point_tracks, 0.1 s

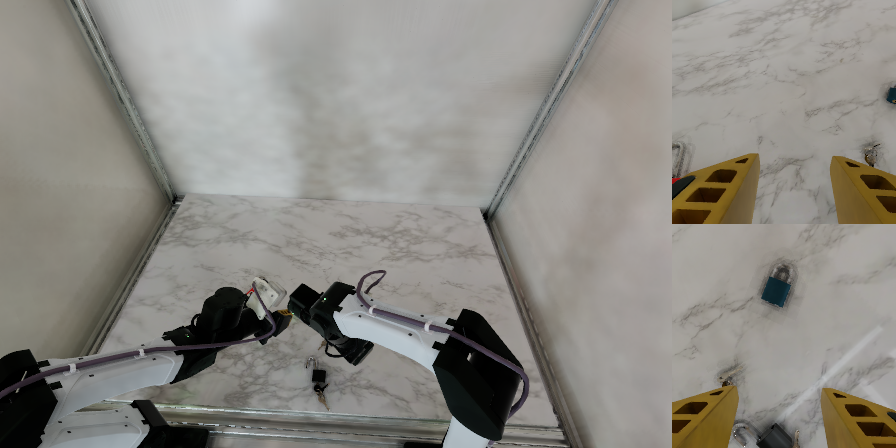R 37 274 748, 23 47 85, 68 55 -49, 51. L -129 198 770, 59 -13 80, 72 53 -44, 41. Camera 825, 2 -67 -74
0: (340.7, 331.4, 0.646)
1: (341.5, 329.8, 0.765)
2: (362.6, 351.9, 0.731)
10: (241.6, 325.1, 0.674)
11: (290.8, 314.4, 0.756)
12: (274.4, 298.0, 0.783)

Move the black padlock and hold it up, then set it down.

0: (328.1, 350.3, 0.628)
1: (324.5, 345.7, 0.747)
2: (348.6, 366.4, 0.720)
10: (239.0, 325.3, 0.671)
11: (288.3, 310.1, 0.754)
12: (270.4, 294.9, 0.780)
